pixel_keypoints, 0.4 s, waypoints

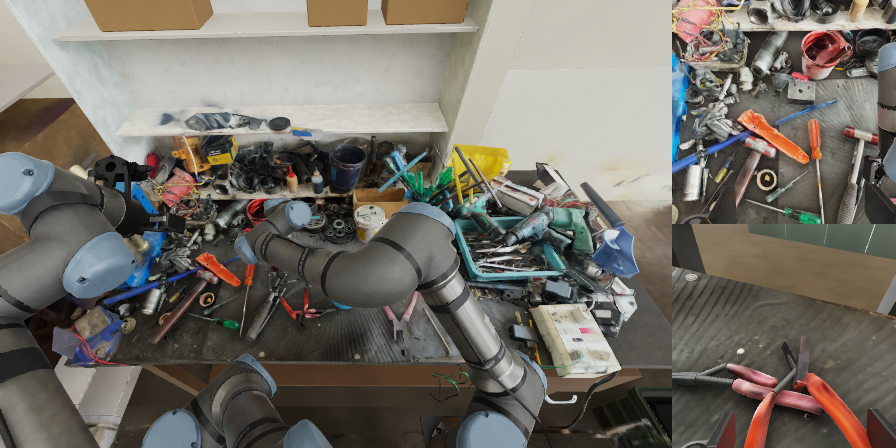R -129 241 951, 19 98 8, -96 20 -20, 88. L -383 13 659, 2 21 98, 100 -2 -1, 87. Camera 923, -2 -65 -76

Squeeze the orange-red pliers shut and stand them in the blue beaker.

R462570499478623509445629487 L290491500353508500303510500
